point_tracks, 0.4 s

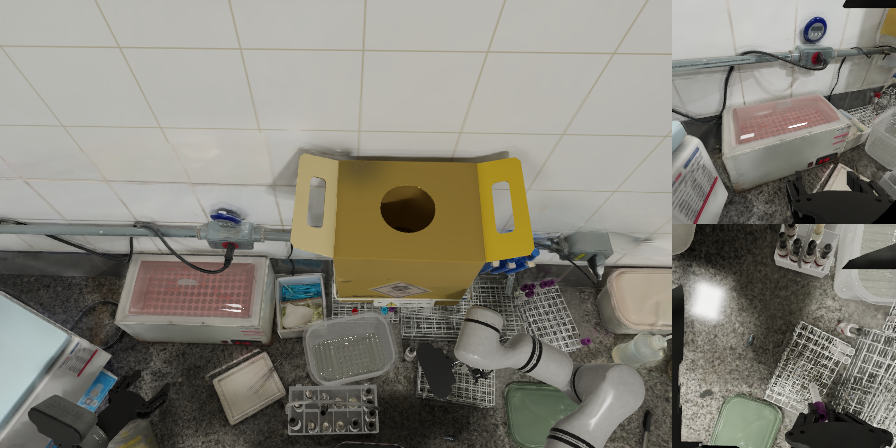R 291 302 1021, 21 42 89, -31 -83 46, 15. L -367 315 930, 33 -36 87, 92 31 -22, 62. Camera 1200, -1 -48 -88
0: (473.4, 354.2, 0.915)
1: (474.1, 371.7, 1.013)
2: (466.9, 355.9, 1.030)
10: (103.3, 428.8, 0.825)
11: (167.2, 391.9, 0.921)
12: (132.3, 375.9, 0.939)

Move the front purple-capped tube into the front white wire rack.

0: (471.6, 355.3, 0.921)
1: (471.0, 369.1, 1.023)
2: (466.9, 360.1, 1.032)
